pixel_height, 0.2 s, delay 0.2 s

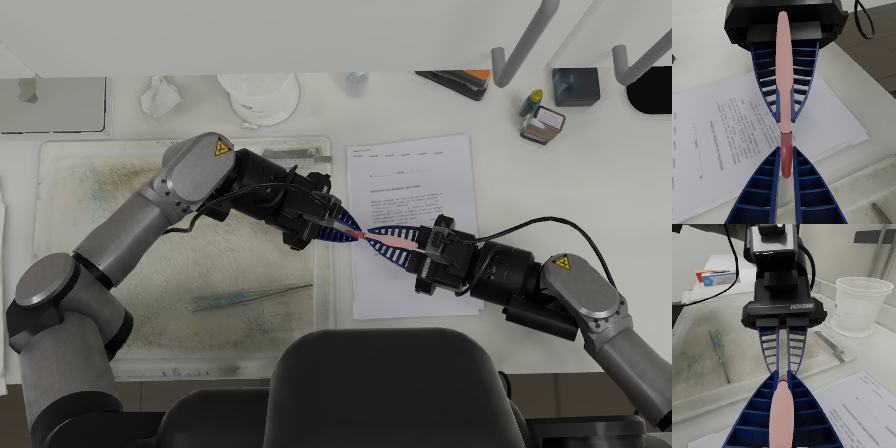R 61 1017 164, -92 24 32, 34 2 94, 9. L 24 1049 177, 78 55 -29, -34 -1 -94, 12. Camera 1120, 0 98 18, 100 0 0

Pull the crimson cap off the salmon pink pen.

R378238106500500500491 L351232070500500500488
